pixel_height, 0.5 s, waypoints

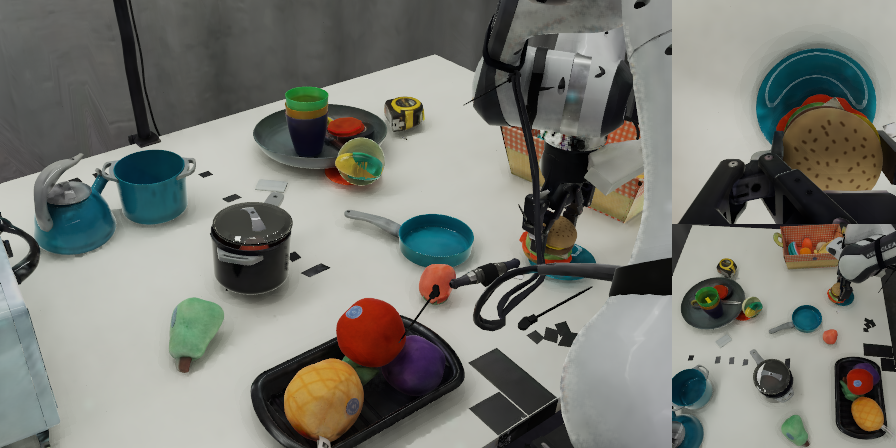R 318 658 915, 0 100 -1, -76 -1 -65, 69. Camera 698, 0 57 82, 100 0 0

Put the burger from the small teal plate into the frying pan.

R555231056501500500458
